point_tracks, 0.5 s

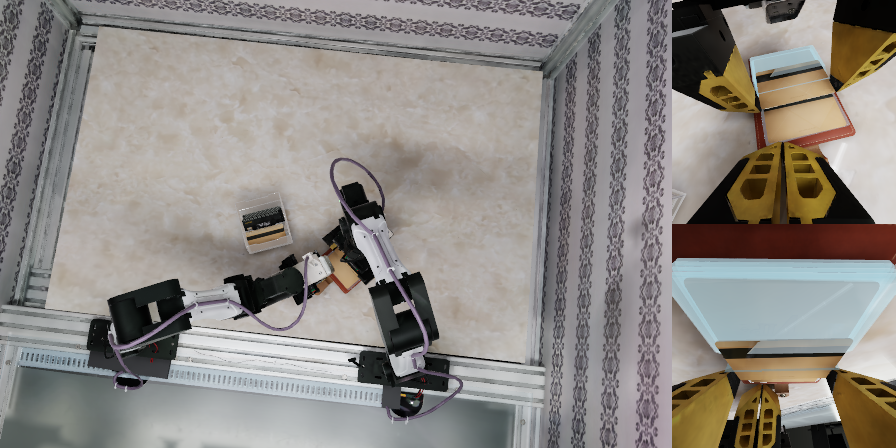R 30 86 1435, -17 41 90, 68 71 -19, 84. L -33 102 1441, 68 -25 69, 48 87 -16, 0. Camera 1451, 0 -18 -98
0: (359.6, 241.5, 1.328)
1: (333.4, 245.2, 1.446)
2: (364.7, 278.2, 1.425)
10: (282.9, 285.4, 1.358)
11: (323.7, 272.6, 1.440)
12: (319.5, 265.0, 1.443)

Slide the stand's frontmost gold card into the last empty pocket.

0: (361.1, 238.4, 1.329)
1: (335.4, 244.2, 1.446)
2: (365.0, 275.4, 1.425)
10: (282.8, 285.4, 1.361)
11: (322.4, 273.4, 1.445)
12: (318.3, 265.8, 1.448)
